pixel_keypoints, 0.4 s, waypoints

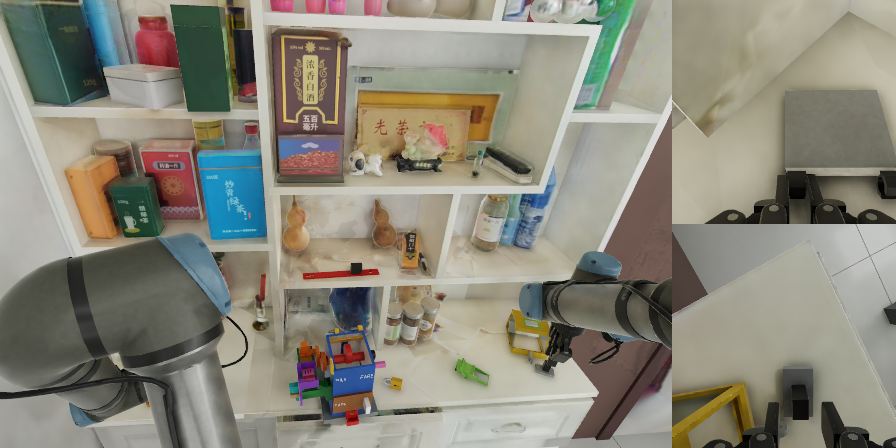R 569 351 951, -3 87 50, -38 45 -81, 31. L -482 348 971, -45 49 74, 68 -35 64, 14. Camera 817, 3 -87 -50

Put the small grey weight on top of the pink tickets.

R727659513710694515712720509 L327675500327689496319695504
